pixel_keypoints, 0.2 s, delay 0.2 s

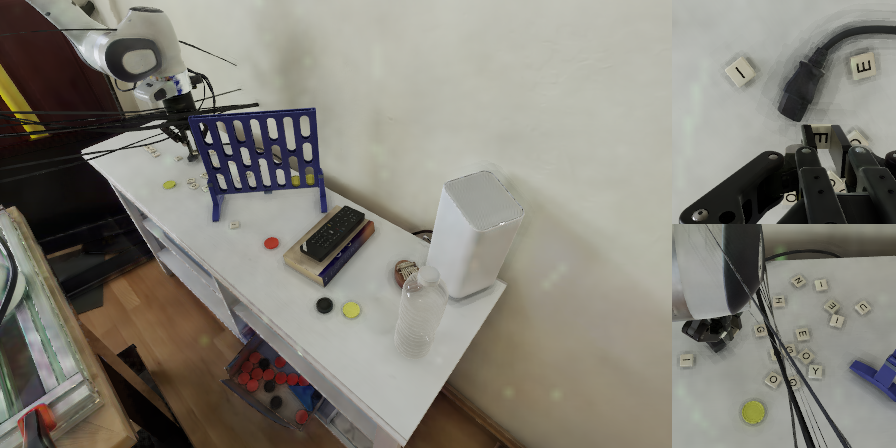R -403 -214 979, 1 72 69, 98 -16 15, 18. Camera 569, -3 -72 -70

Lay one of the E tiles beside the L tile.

R309323525323384522330381525
